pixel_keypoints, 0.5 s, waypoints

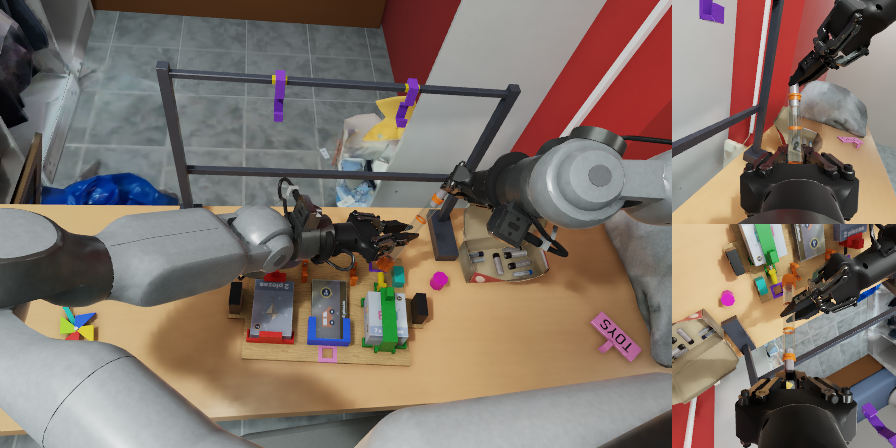R 184 -59 825, -23 -5 97, -87 -44 -23, 13. L 132 14 872, 86 -6 50, 41 67 -62, 21. Camera 873, 14 -55 -83

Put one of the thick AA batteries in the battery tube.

R643453506611458503602450507 L517519500578519504571503495
